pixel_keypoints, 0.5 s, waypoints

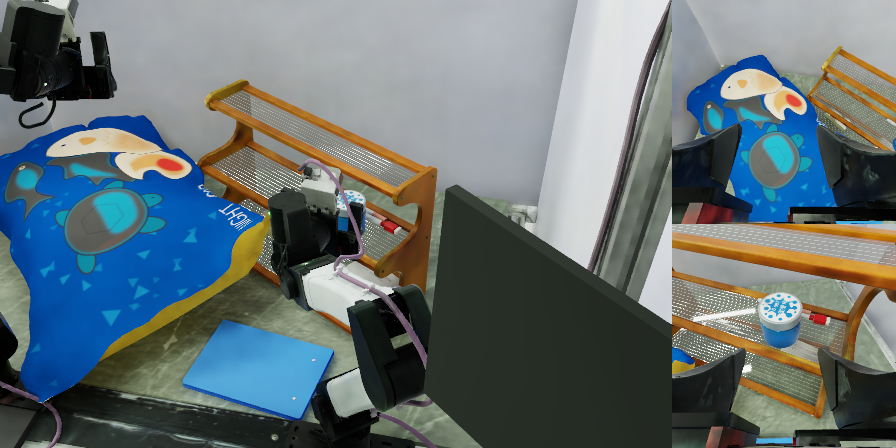R -4 -1 1313, 37 -48 80, 93 22 -30, 87. L -410 -231 1234, 10 -34 94, 99 1 -10, 88. Camera 1030, 0 -79 -61

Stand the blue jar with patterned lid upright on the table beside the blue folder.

R478539545476479542533501541 L217308500
